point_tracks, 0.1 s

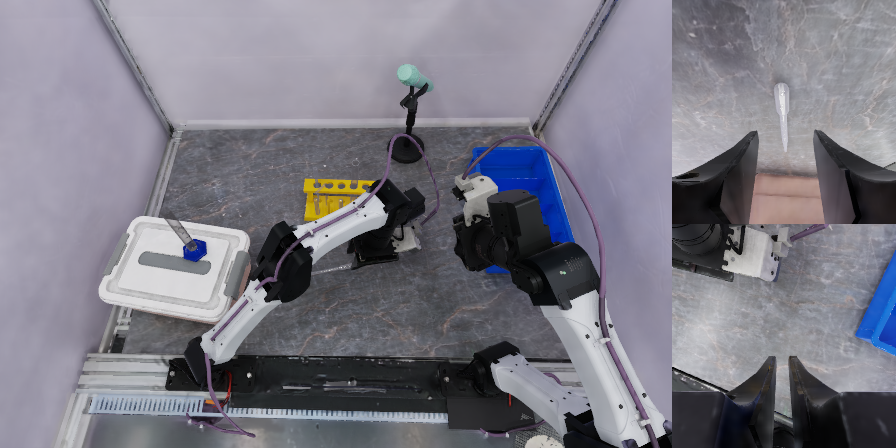R 237 43 775, -26 -20 94, 92 -36 17, 11. L 47 85 1004, -12 51 85, 18 85 -49, 39. Camera 967, -4 -50 -87
0: (500.7, 265.3, 0.662)
1: (453.4, 249.4, 0.773)
2: (467.3, 243.4, 0.778)
10: (363.7, 234.7, 0.901)
11: (357.6, 269.4, 0.989)
12: (352.8, 247.8, 1.018)

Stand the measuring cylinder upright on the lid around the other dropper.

0: (500.8, 265.4, 0.662)
1: (453.3, 249.4, 0.773)
2: (467.4, 243.3, 0.778)
10: (363.1, 235.5, 0.906)
11: (356.9, 270.0, 0.994)
12: (352.1, 249.0, 1.022)
